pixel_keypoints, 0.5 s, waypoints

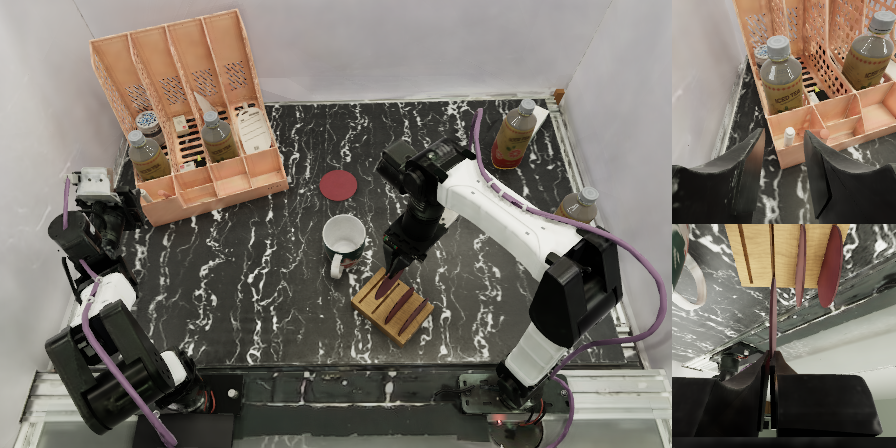R 105 81 841, -9 61 78, 74 57 -36, 3. L -412 -63 924, -3 -82 57, 100 -1 4, 34. Camera 938, -3 -51 -86

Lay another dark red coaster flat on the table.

R576495513555542516561552520 L277529500305452500280452501
